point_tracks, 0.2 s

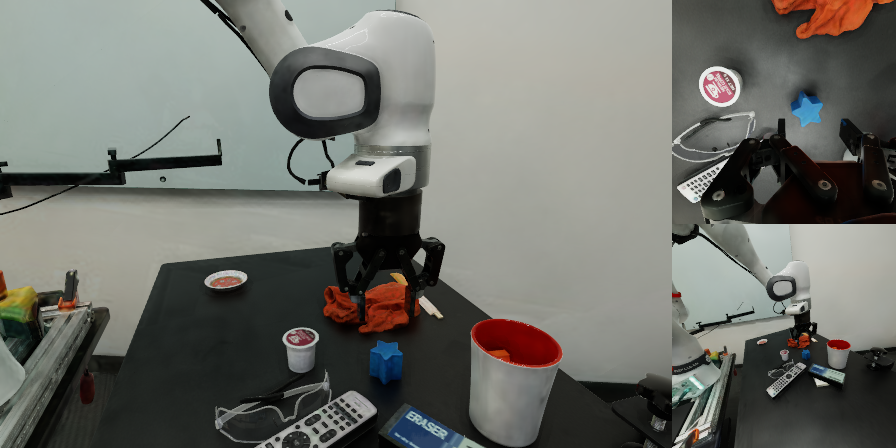R 65 115 489, 0 96 30, 99 -4 14, 62. Camera 346, 0 -96 -28
0: (389.1, 224.3, 0.454)
1: (354.7, 313.3, 0.484)
2: (414.8, 308.7, 0.495)

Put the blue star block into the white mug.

0: (389.1, 249.5, 0.462)
1: (355.3, 335.7, 0.491)
2: (415.1, 331.8, 0.500)
